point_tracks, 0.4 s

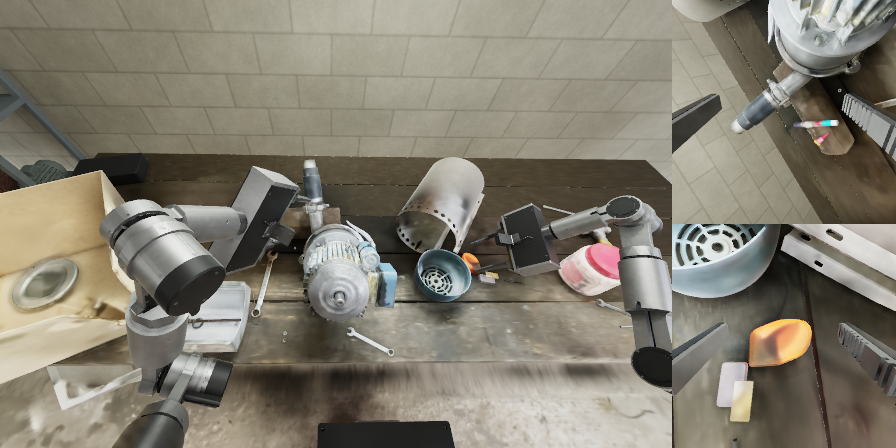R 405 91 739, -51 39 77, 13 -85 52, 81. L -87 -8 529, 31 -3 95, -52 83 20, 92. Camera 701, 2 -59 -81
0: (522.1, 241.7, 0.647)
1: (480.4, 272.5, 0.713)
2: (474.9, 240.3, 0.765)
10: (258.9, 221.7, 0.415)
11: (280.5, 242.4, 0.540)
12: (307.2, 196.9, 0.518)

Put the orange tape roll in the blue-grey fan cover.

0: (517.2, 247.8, 0.666)
1: (477.2, 277.0, 0.732)
2: (471.7, 245.9, 0.783)
10: (258.7, 221.6, 0.414)
11: (280.4, 242.3, 0.540)
12: (307.1, 196.8, 0.517)
